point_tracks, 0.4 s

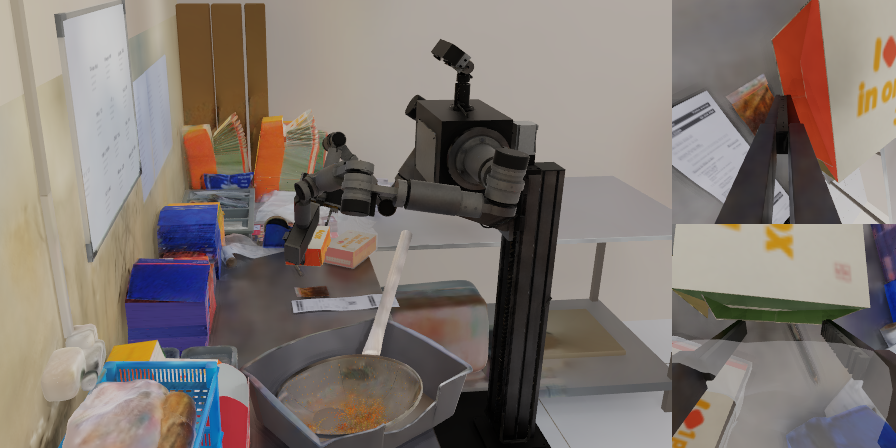R -74 26 2162, -26 96 -13, -96 -26 3, 63. L -96 105 1982, -4 61 79, 32 -74 59, 0. Camera 885, 0 -94 -34
0: (322.5, 195.8, 2.177)
1: (325.2, 235.8, 2.160)
2: (299.6, 228.9, 2.163)
10: (302.4, 235.5, 1.887)
11: (303.6, 258.0, 1.988)
12: (301.1, 263.3, 1.976)

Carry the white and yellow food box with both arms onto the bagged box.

0: (327.4, 193.4, 2.187)
1: (328.9, 233.2, 2.168)
2: (303.6, 225.6, 2.173)
10: (303.7, 232.1, 1.903)
11: (304.0, 254.0, 2.005)
12: (301.7, 259.4, 1.993)
